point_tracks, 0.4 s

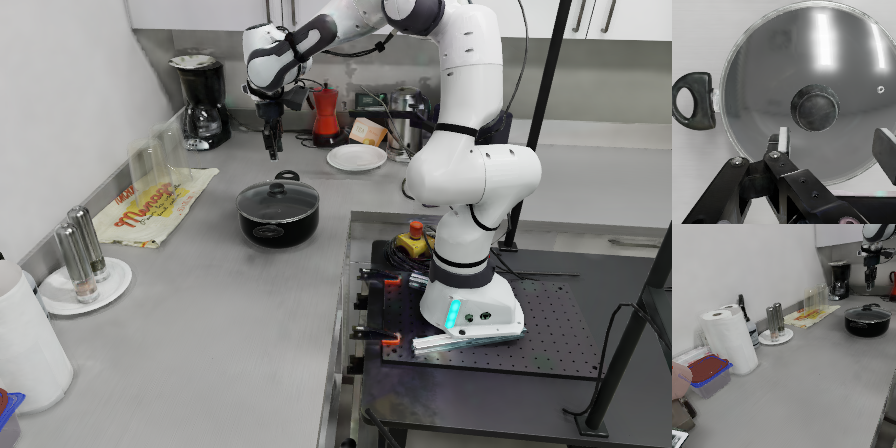R -167 -196 1394, 8 84 53, -11 54 -84, 62. Camera 844, 0 -84 -54
0: (270.1, 113.2, 1.331)
1: (279.7, 148.2, 1.429)
2: (273.6, 160.5, 1.360)

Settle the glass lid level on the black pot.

0: (270.2, 113.4, 1.329)
1: (279.7, 148.7, 1.427)
2: (273.8, 160.8, 1.358)
